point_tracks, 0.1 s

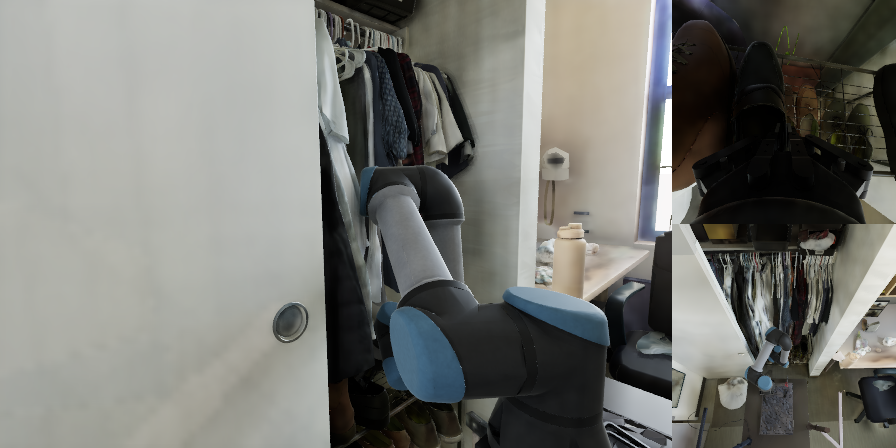R 87 466 958, -20 84 51, 72 -23 66, 9. Camera 403, -3 -99 -11
0: (376.1, 356.6, 0.897)
1: (362.1, 385.1, 0.949)
2: (368.7, 379.7, 0.968)

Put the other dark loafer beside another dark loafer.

0: (376.2, 355.9, 0.899)
1: (363.1, 383.5, 0.954)
2: (367.6, 379.8, 0.967)
